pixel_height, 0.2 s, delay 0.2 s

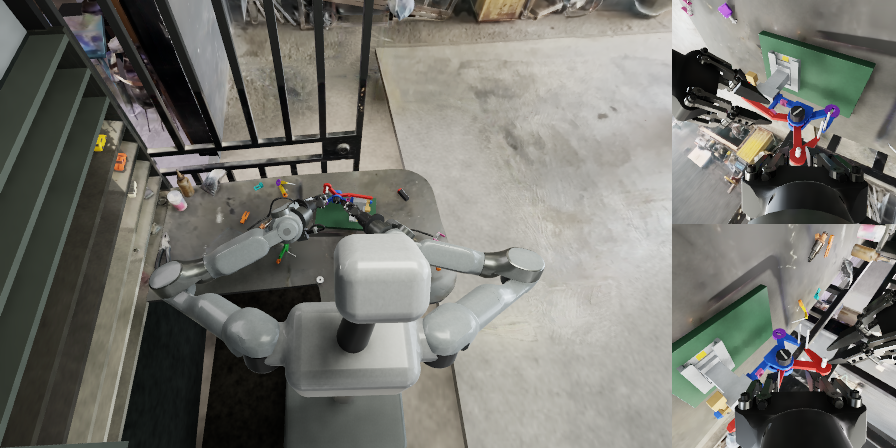R 31 1116 712, -48 45 76, -63 -77 6, 39. L -41 1091 732, 40 55 74, -86 51 8, 25. Camera 1283, 0 87 49, 100 0 0

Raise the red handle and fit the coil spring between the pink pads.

R347204180500500500501 L327196181500501500500
